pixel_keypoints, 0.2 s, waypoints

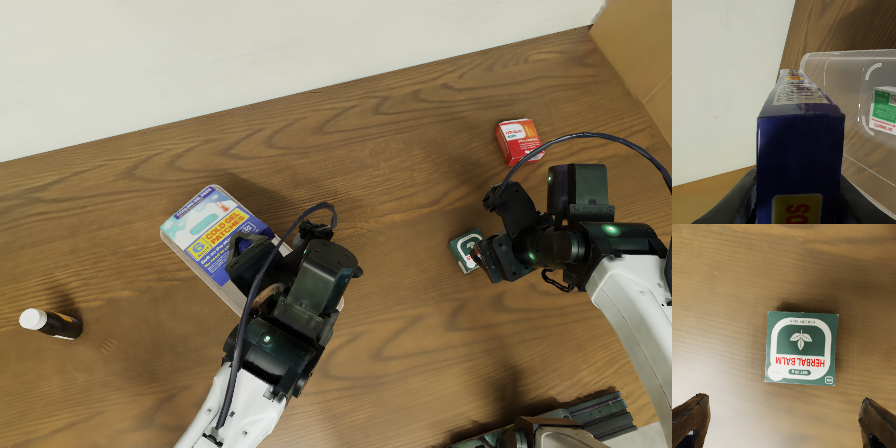R 255 35 694, -20 4 98, 89 -42 20, 69. L -130 31 604, -53 -51 68, 32 62 71, 27. Camera 776, 0 -37 -93

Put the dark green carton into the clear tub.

R709542514637560513684523512 L445613499412539484405526515
